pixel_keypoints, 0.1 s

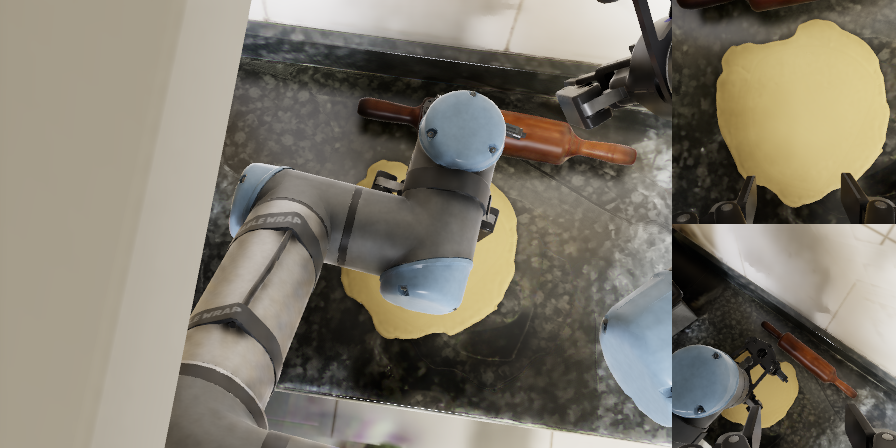R 222 -123 856, -18 -10 98, 88 -47 11, 60. L 105 0 1228, -3 27 96, 94 32 -7, 61. Camera 1336, 0 -31 -95

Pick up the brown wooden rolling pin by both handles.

R839273531733318528807253527 L598445505617508505555468505
